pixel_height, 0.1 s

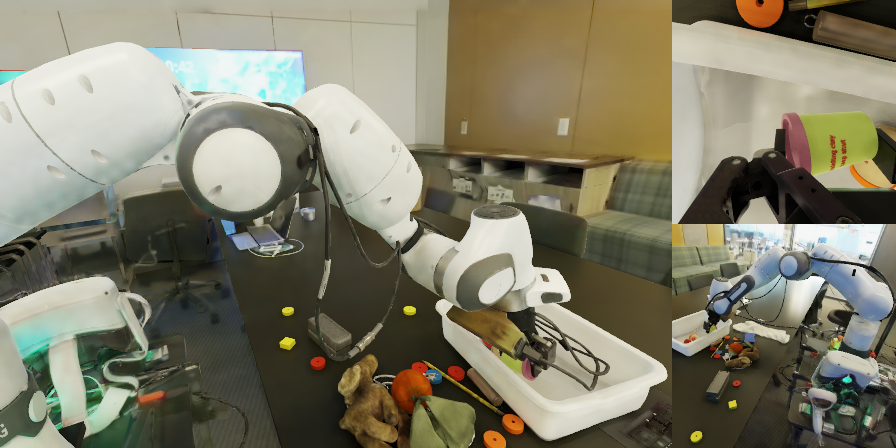R 341 479 548, 26 96 12, -47 2 88, 61. Camera 552, -2 30 95, 100 6 0

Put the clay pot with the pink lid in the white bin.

R527364055502504495460
